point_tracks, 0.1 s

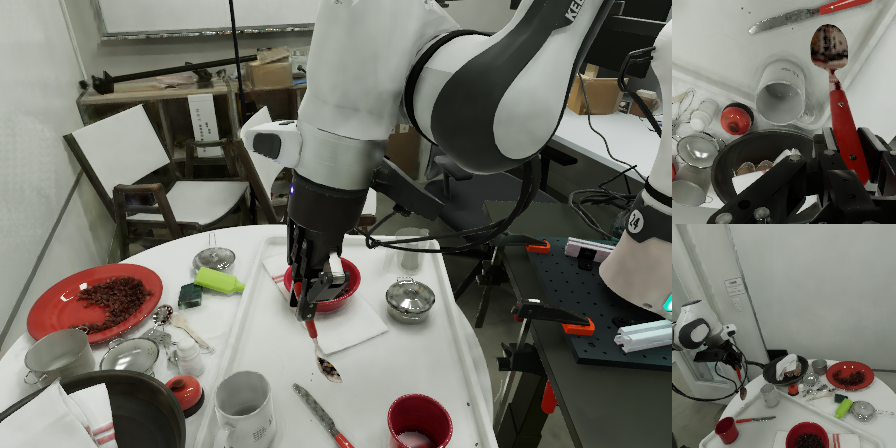R -39 92 495, -22 87 45, 39 50 -78, 18. Camera 638, 0 -85 -52
0: (323.1, 212.3, 0.442)
1: (296.9, 293.6, 0.510)
2: (307.5, 314.5, 0.480)

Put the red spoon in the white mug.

0: (271.3, 218.0, 0.447)
1: (254.3, 304.1, 0.506)
2: (258.8, 314.9, 0.491)
